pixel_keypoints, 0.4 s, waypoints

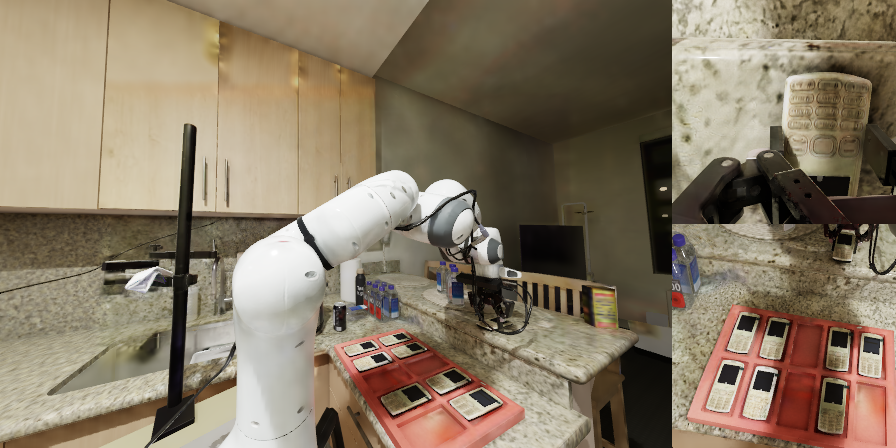R 570 362 694, 1 100 -5, -42 5 91, 55. Camera 467, -1 -100 5

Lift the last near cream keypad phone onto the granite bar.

R653597498663651507645642488
